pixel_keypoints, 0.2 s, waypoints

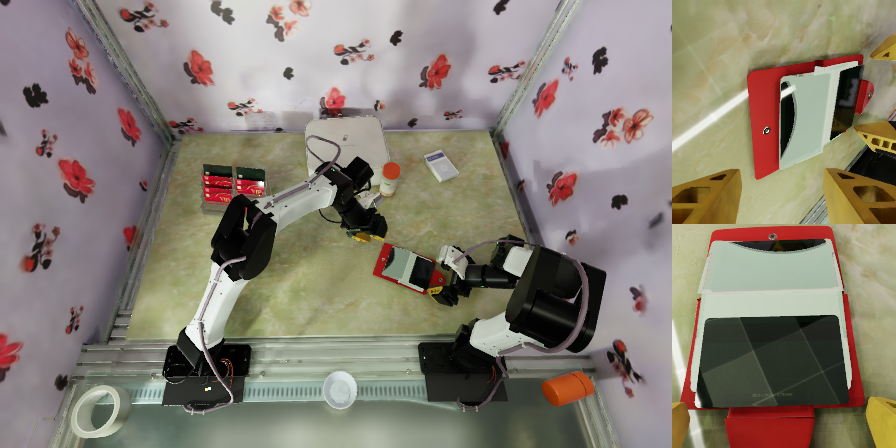R 271 137 878, -68 9 73, 39 -79 47, 92. L 104 37 875, 58 61 54, 72 -8 -69, 41. Camera 851, 0 -50 -86

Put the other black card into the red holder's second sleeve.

R644578500595605498605548502 L516479505548520509532521503
